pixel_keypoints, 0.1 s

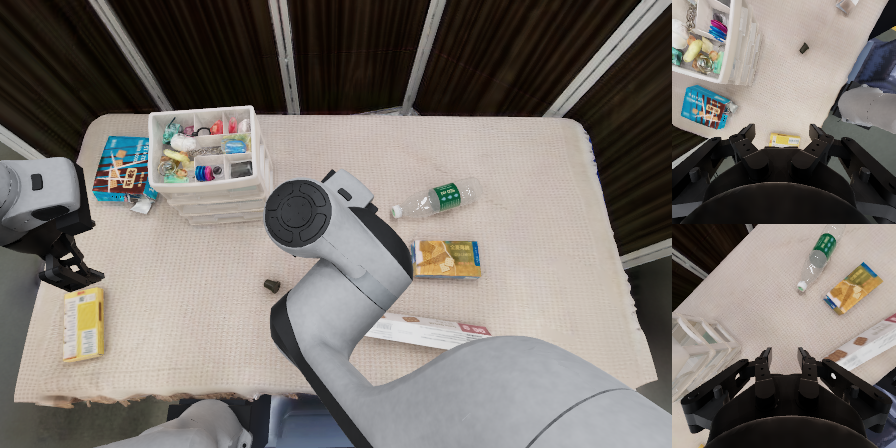R -11 22 679, 8 10 99, 74 66 -13, 41. L -380 41 562, 1 36 93, 37 87 -34, 85. Camera 844, 0 -35 -94

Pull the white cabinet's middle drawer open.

R451511546449499537478525541 L165516488241599492225512489
